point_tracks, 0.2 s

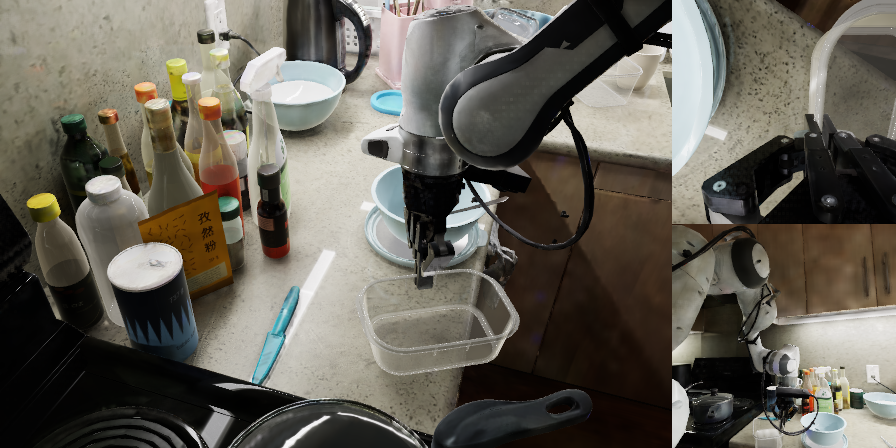R 119 73 777, 1 87 49, 19 48 -86, 7. Camera 593, 0 -79 -61
0: (429.8, 198.8, 0.719)
1: (420.3, 272.5, 0.789)
2: (426.7, 283.6, 0.766)

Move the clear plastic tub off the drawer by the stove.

0: (426.4, 204.4, 0.725)
1: (419.9, 277.9, 0.793)
2: (425.5, 286.2, 0.776)
